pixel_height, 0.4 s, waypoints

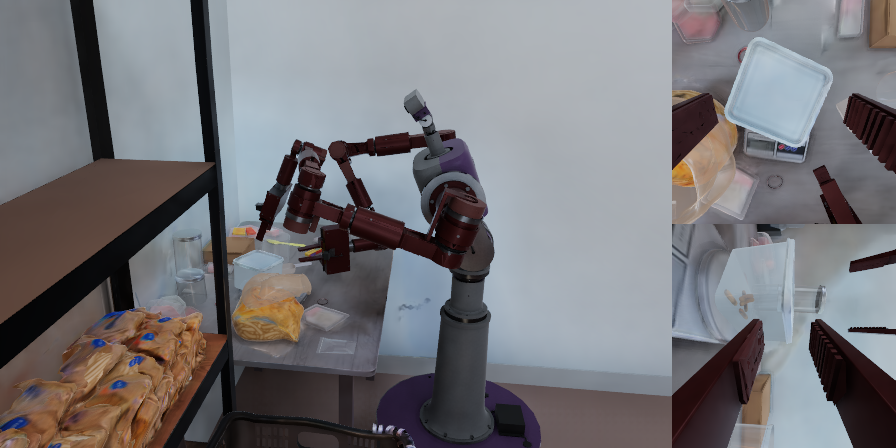R -112 774 1821, -96 5 -29, -5 -100 -1, 30. L -230 672 1772, -37 93 5, 15 1 99, 88. Base. Camera 900, 0 34 94, 100 0 0

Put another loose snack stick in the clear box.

done
